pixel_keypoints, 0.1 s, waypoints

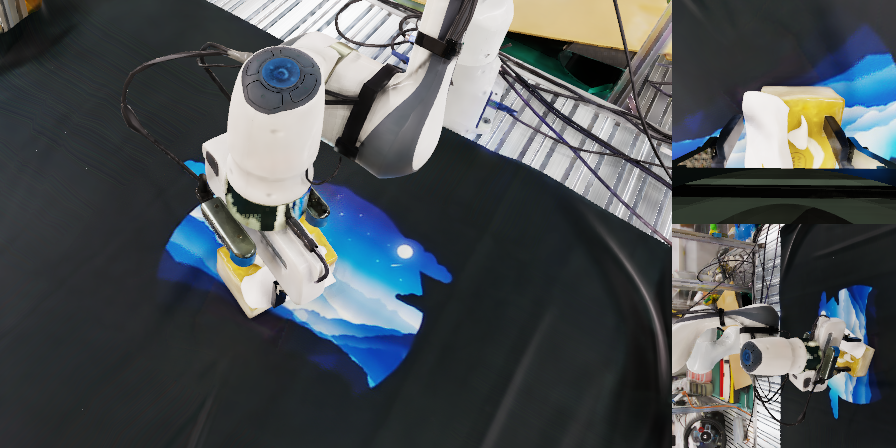R -98 59 826, -15 58 80, -58 -71 40, 81. Camera 765, 14 -59 -79

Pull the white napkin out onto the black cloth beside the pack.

R432477495449607494406520496
